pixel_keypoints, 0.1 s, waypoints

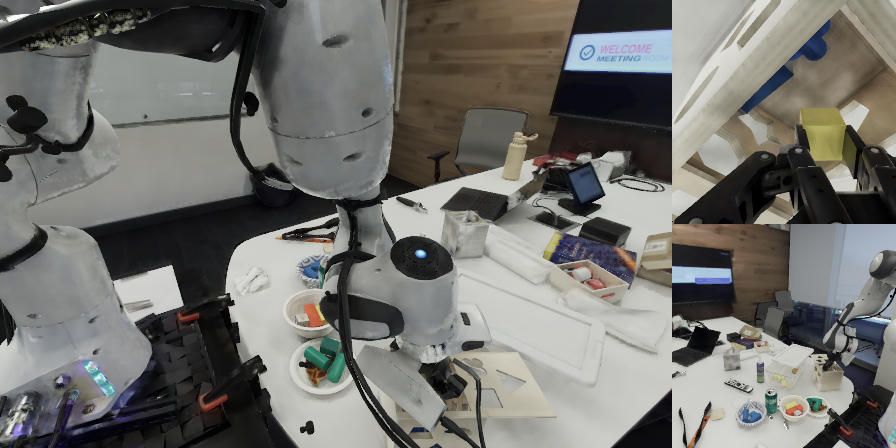R 166 295 594, 20 76 62, -69 -34 64, 29. Camera 636, 0 -89 -46

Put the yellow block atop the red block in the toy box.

R594694511600748525591738494
